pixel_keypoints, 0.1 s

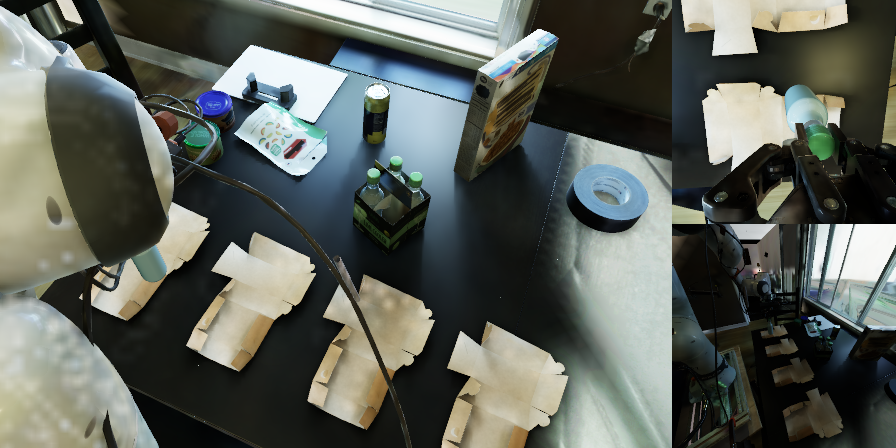R -346 5 910, 1 60 80, -45 72 -53, 26. Camera 955, 0 -58 -81

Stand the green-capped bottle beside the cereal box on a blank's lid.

R236434519267497510260509526
